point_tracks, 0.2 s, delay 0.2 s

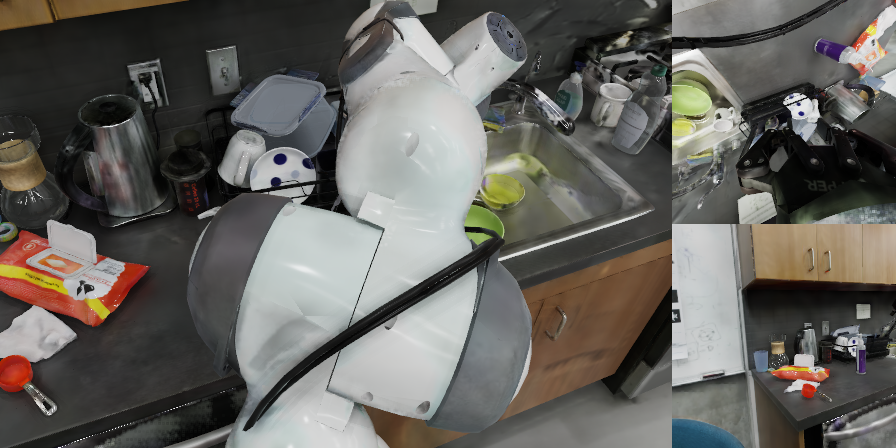R 44 -127 972, -46 28 84, -89 -20 -42, 45. Camera 881, 2 -71 -70
0: (403.1, 115.8, 0.871)
1: (379.5, 152.1, 0.986)
2: (345.5, 142.2, 0.959)

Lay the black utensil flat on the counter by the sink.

0: (440.8, 104.8, 0.911)
1: (410.3, 137.0, 1.027)
2: (379.8, 130.2, 0.995)
